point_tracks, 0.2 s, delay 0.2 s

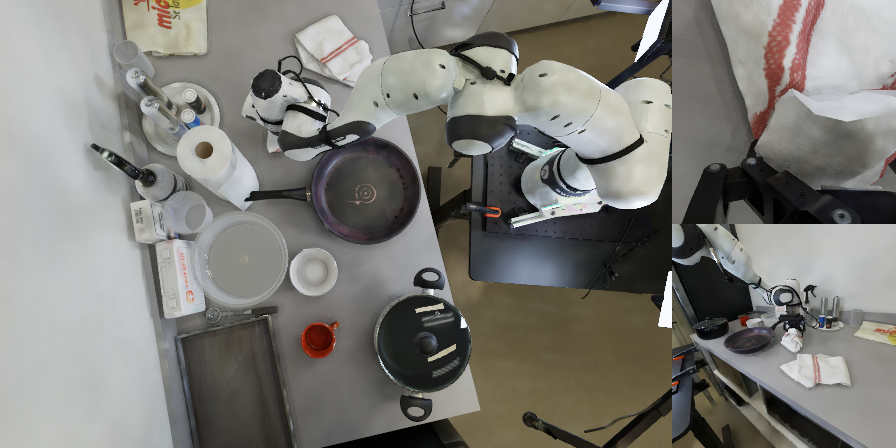R -149 -255 1217, 1 13 99, 44 89 -12, 88. Camera 1185, 0 -13 -99
0: (280.5, 123.3, 1.098)
1: (278.4, 122.9, 1.223)
2: (293.9, 154.2, 1.210)

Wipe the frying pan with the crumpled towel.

0: (279.4, 123.4, 1.097)
1: (280.1, 128.3, 1.220)
2: (289.9, 148.1, 1.213)
